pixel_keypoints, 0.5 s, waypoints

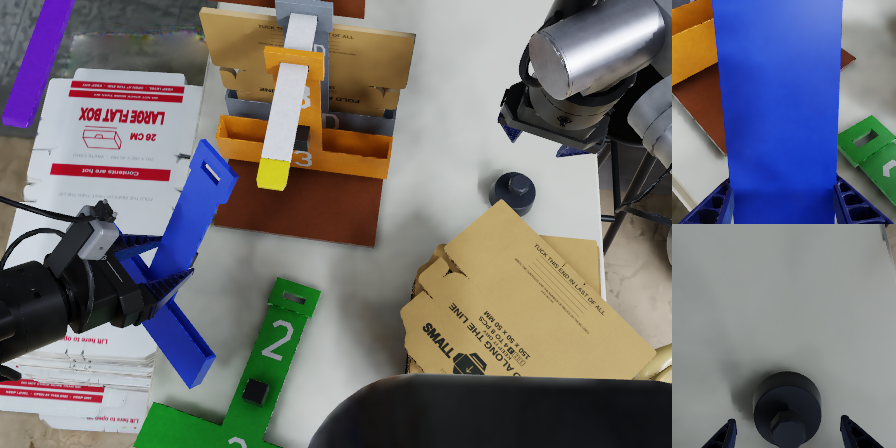R 266 -106 880, 8 15 99, 93 33 -13, 59. L -195 39 806, 69 -29 66, 63 68 -37, 54. Camera 891, 0 -36 -93

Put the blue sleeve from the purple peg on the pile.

R723338500670365500731396500 L445644335505647410469598394
